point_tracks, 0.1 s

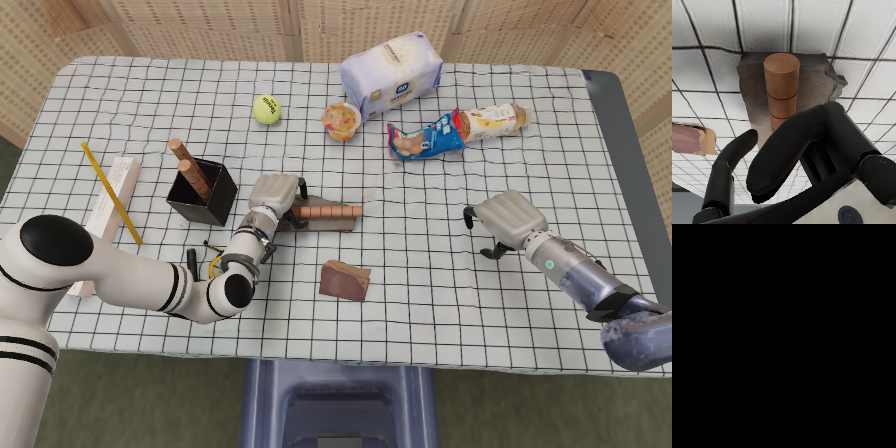R 274 27 688, -25 44 86, -36 -87 34, 45, tips -9 87 125, -20 125 145, -22 77 84, -37 81 73, -51 82 59. L -68 -31 759, 55 30 78, -1 -93 36, 53, tips -2 83 132, 15 130 149, 16 79 82, 31 83 70, 47 86 60. Camera 739, -1 -36 -93
0: (522.0, 208.3, 0.585)
1: (486.8, 253.0, 0.678)
2: (470.1, 223.4, 0.699)
3: (-0.009, 0.087, 0.125)
4: (-0.020, 0.125, 0.145)
5: (-0.022, 0.077, 0.084)
6: (-0.037, 0.081, 0.073)
7: (-0.051, 0.082, 0.059)
10: (264.0, 188.2, 0.666)
11: (304.3, 194.0, 0.772)
12: (303.7, 225.3, 0.746)
13: (-0.002, 0.083, 0.132)
14: (0.015, 0.130, 0.149)
15: (0.016, 0.079, 0.082)
16: (0.031, 0.083, 0.070)
17: (0.047, 0.086, 0.060)

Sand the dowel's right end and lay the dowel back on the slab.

0: (522.2, 208.1, 0.585)
1: (487.6, 254.1, 0.677)
2: (469.5, 222.1, 0.700)
3: (-0.008, 0.087, 0.125)
10: (266.1, 192.8, 0.679)
11: (305.2, 206.8, 0.778)
12: (305.0, 219.6, 0.767)
13: (-0.004, 0.092, 0.121)
14: (0.016, 0.115, 0.145)
